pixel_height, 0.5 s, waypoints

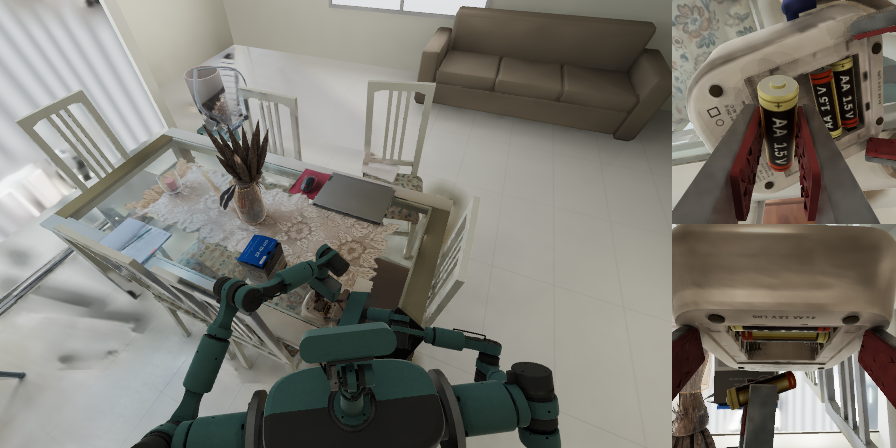R -51 1078 497, -83 44 33, -37 0 -93, 71. L -95 1042 532, -12 99 -3, 77 7 -63, 14. Camera 1130, -2 76 65, 100 3 0

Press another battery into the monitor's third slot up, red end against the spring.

R332309052500500500499 L322302078497470500486
